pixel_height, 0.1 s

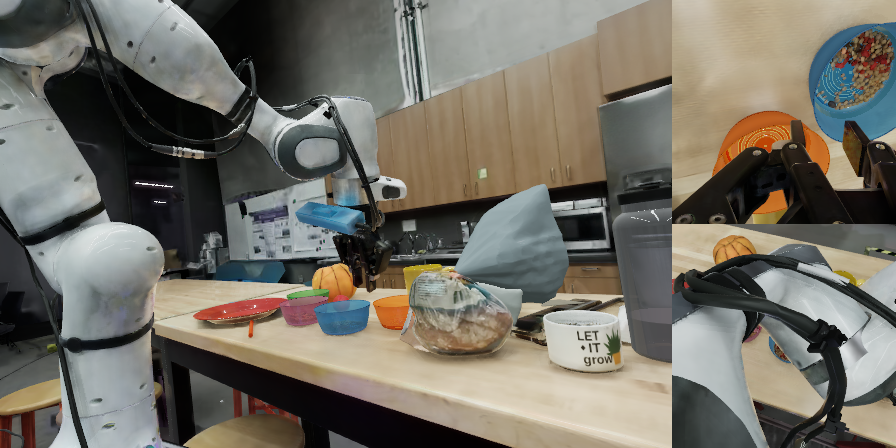R 44 97 712, -1 95 33, -64 -26 72, 33. Camera 195, 0 -3 100, 99 12 0

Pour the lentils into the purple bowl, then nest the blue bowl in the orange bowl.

R364287089500500500501
